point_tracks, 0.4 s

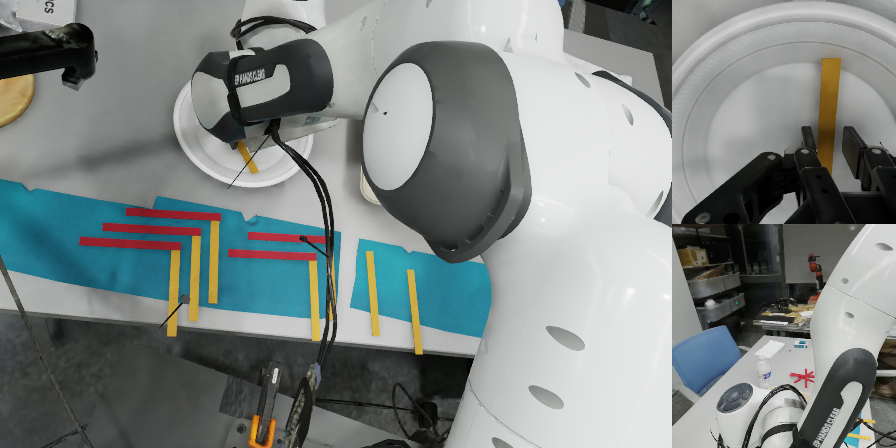R -152 -138 961, -30 39 87, -84 33 -44, 27. Camera 865, 31 -36 -88
0: (255.4, 95.4, 0.857)
1: (254.9, 134.6, 0.971)
2: (228.4, 142.5, 0.951)

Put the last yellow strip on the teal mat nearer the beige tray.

0: (253.7, 96.5, 0.863)
1: (252.3, 133.9, 0.978)
2: (226.1, 141.5, 0.958)
